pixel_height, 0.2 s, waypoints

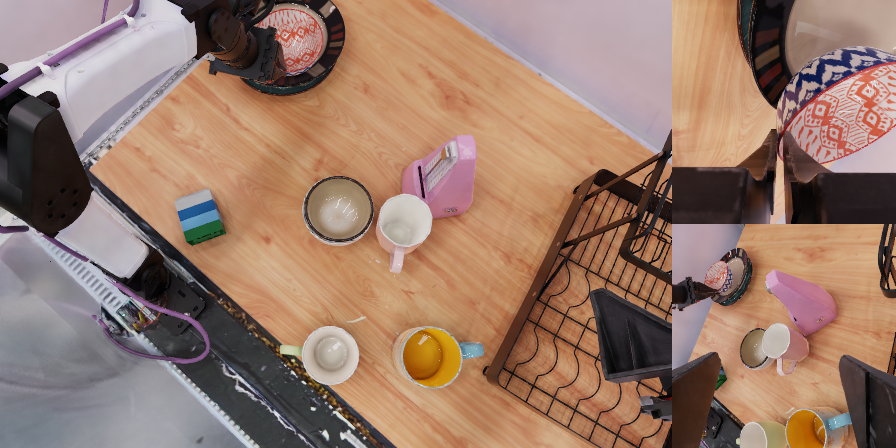R 268 405 23, 0 30 95, 80 58 -18, 86. L -100 645 437, 9 92 38, 24 -39 89, 4. Camera 763, 0 97 25, 100 0 0

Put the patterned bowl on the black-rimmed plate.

R636314358500500500500 L273045128505487498496
